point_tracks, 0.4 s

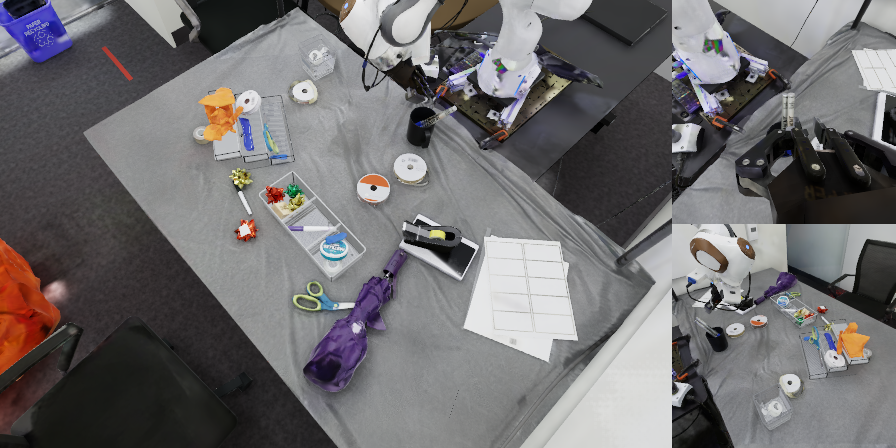R 257 -350 1194, 68 43 60, -15 88 -46, 25. Camera 1129, 0 -45 -89
0: (403.5, 70.1, 1.122)
1: (429.2, 91.9, 1.204)
2: (428.3, 104.1, 1.183)

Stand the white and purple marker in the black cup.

0: (391.0, 74.9, 1.082)
1: (413.6, 97.9, 1.175)
2: (413.1, 110.5, 1.155)
